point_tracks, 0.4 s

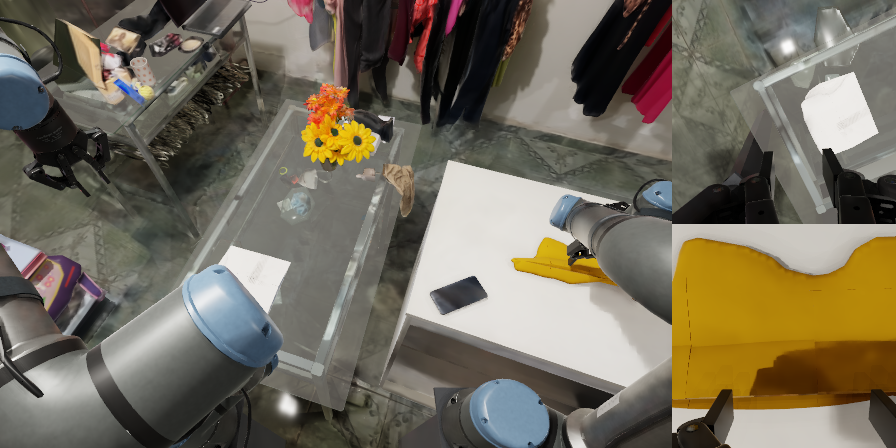R 679 118 1004, 2 56 83, 94 27 -20, 88. L -456 -76 699, 2 57 82, 65 -63 42, 36. Camera 1031, -2 -56 -83
0: (614.2, 245.0, 0.904)
1: (566.2, 262.0, 1.015)
2: (609.2, 273.7, 0.993)
10: (51.9, 135.0, 0.601)
11: (107.1, 175.1, 0.711)
12: (79.7, 192.6, 0.688)

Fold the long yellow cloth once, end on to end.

0: (615.2, 246.9, 0.906)
1: (567.2, 263.8, 1.016)
2: (610.1, 275.3, 0.994)
10: (52.0, 135.0, 0.600)
11: (107.1, 175.1, 0.711)
12: (79.8, 192.5, 0.688)
